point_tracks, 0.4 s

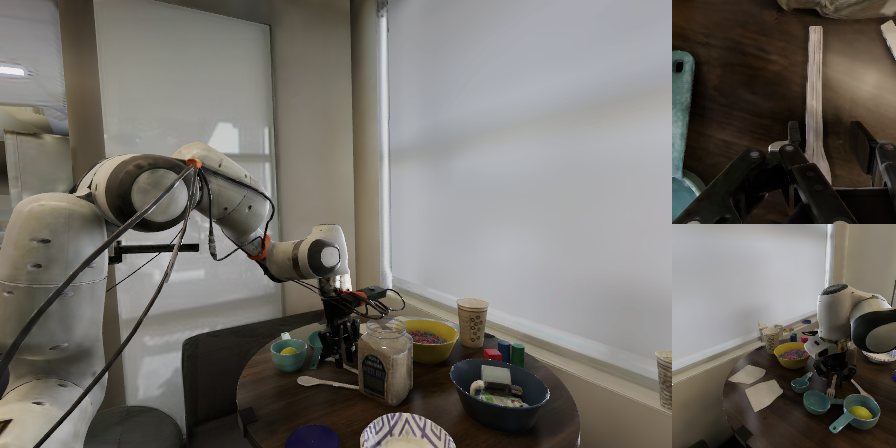R 22 347 829, 14 99 -7, -66 4 -75, 41. Camera 425, -2 -100 -7
0: (338.2, 313.1, 0.837)
1: (352.4, 356.5, 0.852)
2: (336.9, 365.1, 0.806)

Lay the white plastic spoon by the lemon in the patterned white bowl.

0: (339.1, 315.3, 0.838)
1: (348.9, 360.8, 0.841)
2: (343.6, 363.9, 0.825)
